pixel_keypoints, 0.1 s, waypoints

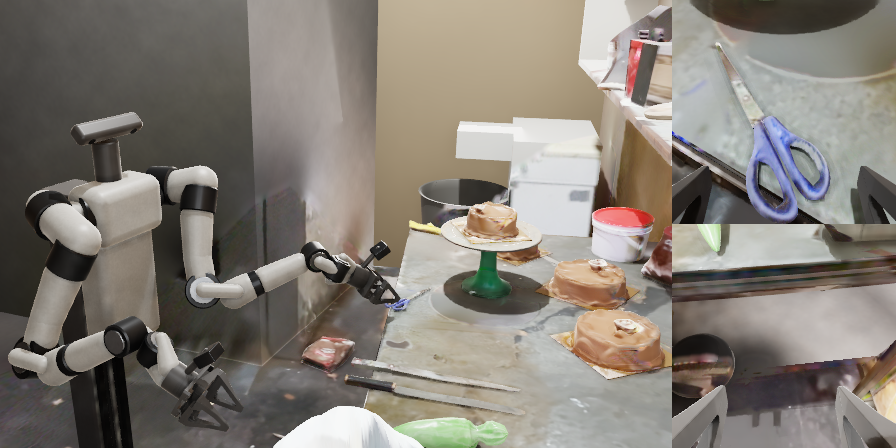R -194 352 1332, 83 55 -7, -29 32 -90, 59. L 142 179 1918, 80 41 44, 32 32 -89, 80. Base. Camera 871, 0 -94 -34

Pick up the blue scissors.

R342730500405767501385805497 L518576500562614498546589502 B500500500
